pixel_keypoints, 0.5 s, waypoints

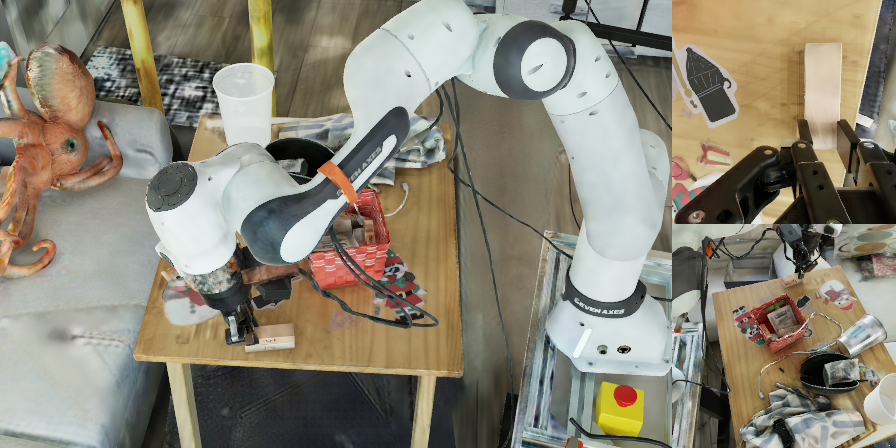R -128 161 1308, 21 61 77, 9 77 -63, 24. Camera 1066, 0 -72 -70

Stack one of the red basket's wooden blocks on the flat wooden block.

R391594500415635504416685496
